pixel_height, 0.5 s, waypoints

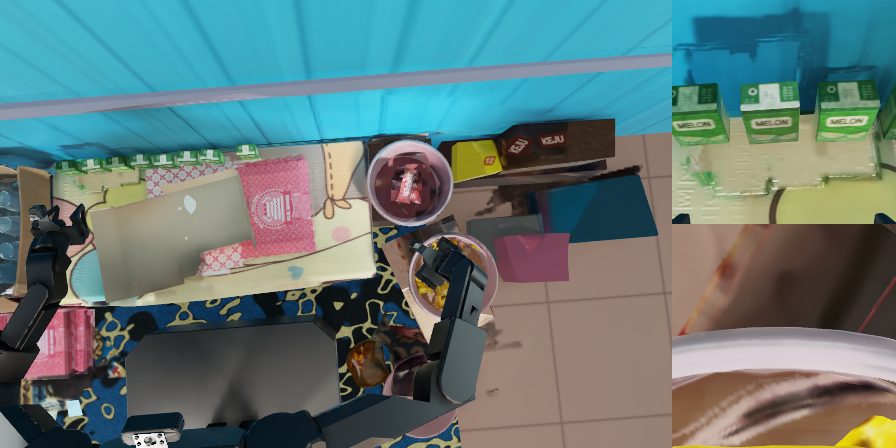R 257 1347 16, -16 98 12, 58 -1 82, 86. L -666 1176 141, -6 57 82, 100 1 7, 59. Camera 1377, -1 100 9, 100 1 0

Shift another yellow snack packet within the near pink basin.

R430261028500500500497 L069209201500500500501
